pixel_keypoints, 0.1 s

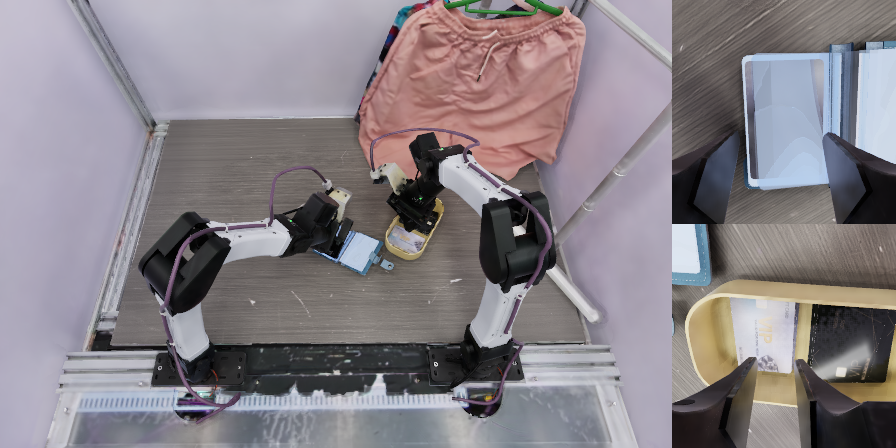R 184 -4 1015, -33 41 85, 49 -69 53, 30. L -18 41 1048, 36 -7 93, 86 43 -30, 61. Camera 949, -2 -50 -87

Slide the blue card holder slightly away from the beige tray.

R599464500568510498578486502 L462526500496535496475511498
